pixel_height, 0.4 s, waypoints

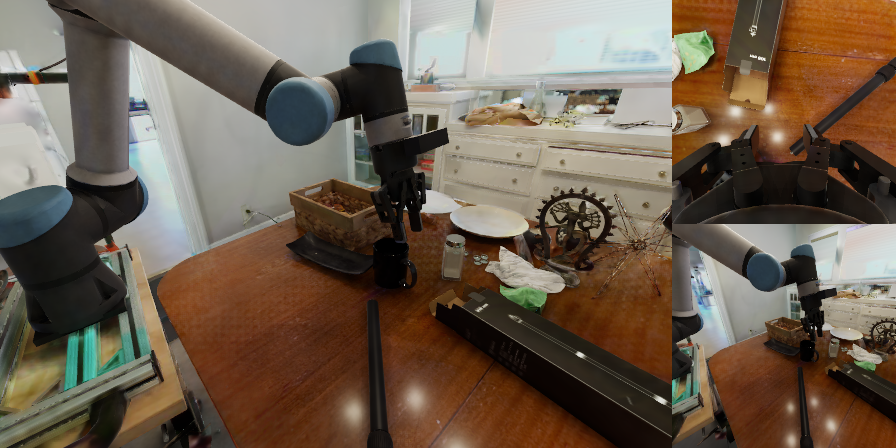R 116 258 481, 19 96 -21, -68 -2 -73, 47. Camera 462, -3 45 89, 100 6 0

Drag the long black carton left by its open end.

R457266144498516495493
